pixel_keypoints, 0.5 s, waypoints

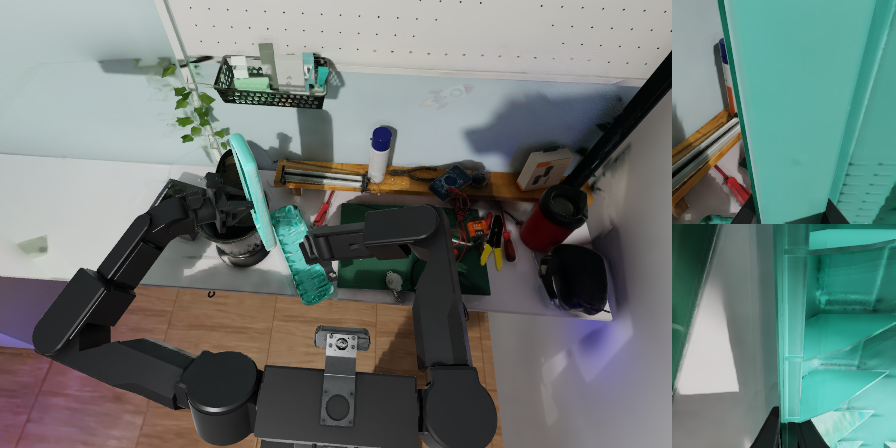R -52 98 1232, -6 36 93, -92 34 -19, 8. L -197 -56 952, 88 -23 42, 44 76 -48, 24. Camera 1149, 0 -50 -86

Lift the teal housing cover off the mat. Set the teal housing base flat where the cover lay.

R486528510493543511475553506 L364481500417469506415460494
